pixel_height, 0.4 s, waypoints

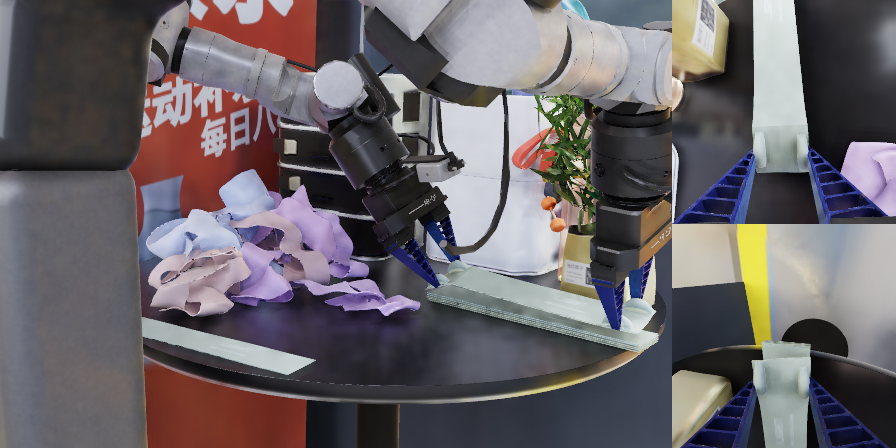R 333 291 914, 17 97 20, -67 26 -70, 49. L 148 289 1082, 56 79 -25, -67 25 -70, 49. Camera 329, 0 20 98, 100 0 0

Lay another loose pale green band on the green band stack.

R628313037500500500487 L447272040501499500487
